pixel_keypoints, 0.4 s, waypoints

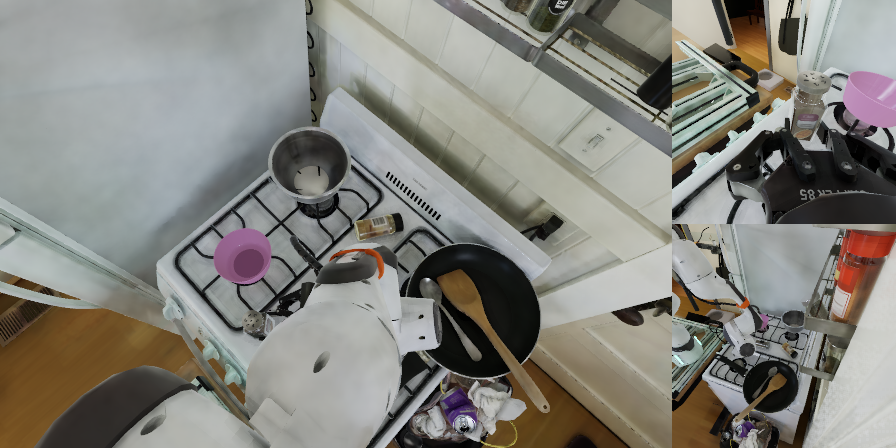R -136 203 811, -86 14 50, 4 -94 34, 42. Camera 879, 1 -37 -93

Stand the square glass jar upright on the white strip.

R484653514432662519433646502
